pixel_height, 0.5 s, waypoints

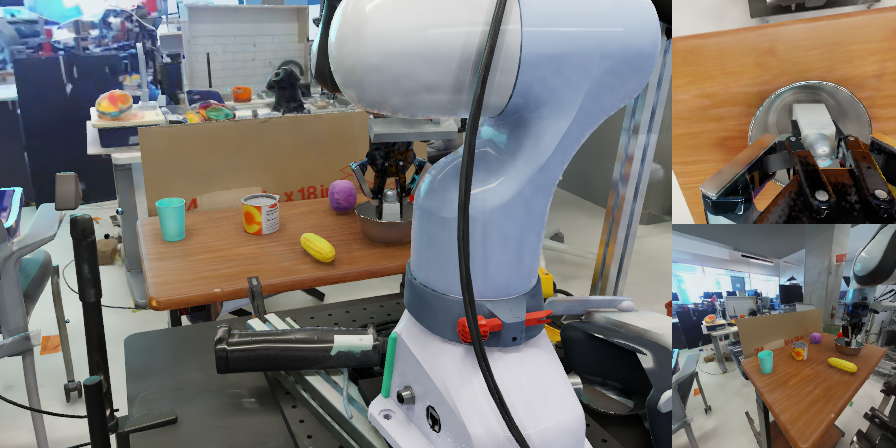R 92 391 1058, 0 100 -1, -98 -1 -21, 31. Camera 440, 0 37 93, 100 0 0

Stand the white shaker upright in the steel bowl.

R390214042501500500469
